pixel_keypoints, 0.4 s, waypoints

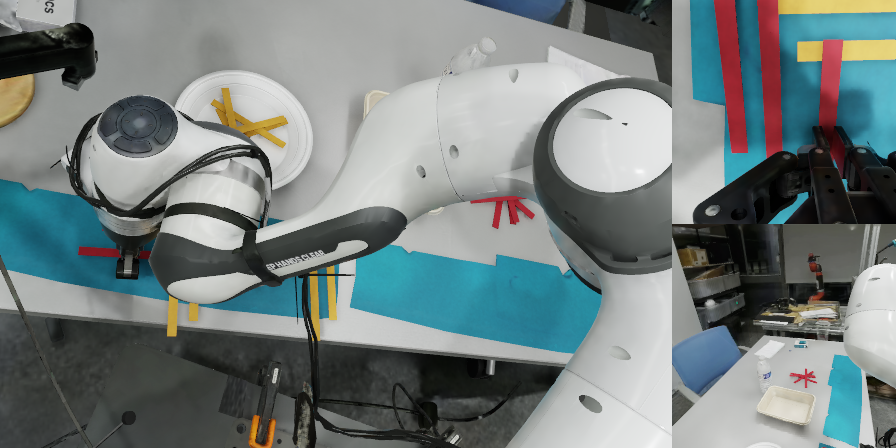R -293 39 848, -32 38 87, 5 92 -39, 11. Camera 865, 31 -36 -88

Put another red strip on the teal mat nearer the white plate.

R298480501297518499296538504
